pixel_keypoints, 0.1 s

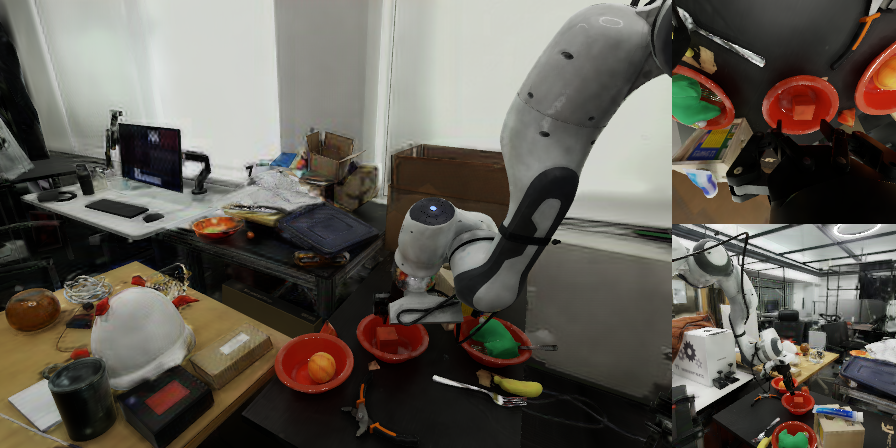R 149 224 794, -3 72 69, -100 1 -5, 70. Camera 611, 1 -93 -37

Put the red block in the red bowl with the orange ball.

R567603503579644507538645506
